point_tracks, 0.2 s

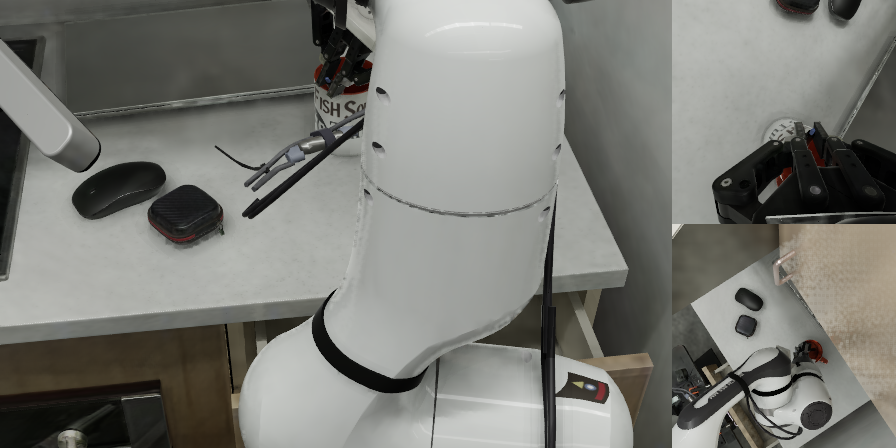R -5 -170 1211, -36 61 70, -67 -69 26, 13. Camera 990, 0 -74 -67
0: (370.9, 3.1, 1.127)
1: (341.3, 89.7, 1.207)
2: (322.8, 71.7, 1.215)

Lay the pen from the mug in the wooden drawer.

0: (371.0, -9.2, 1.082)
1: (333.9, 74.2, 1.167)
2: (322.4, 62.2, 1.171)
